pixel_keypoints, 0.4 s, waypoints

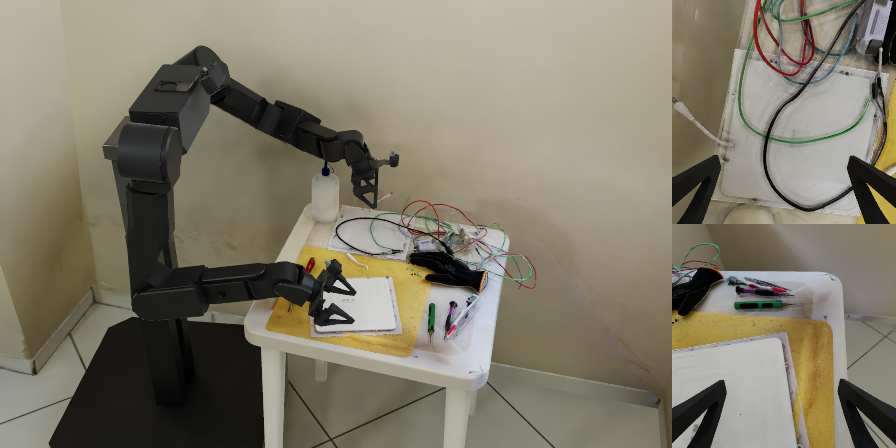R 33 192 1755, 89 39 24, -7 64 -77, 89. L 106 -80 2107, 36 80 49, -7 54 -84, 99. Camera 1232, 0 -83 -56

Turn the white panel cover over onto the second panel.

R475583499518590502517634516 L535392484556459478556429480
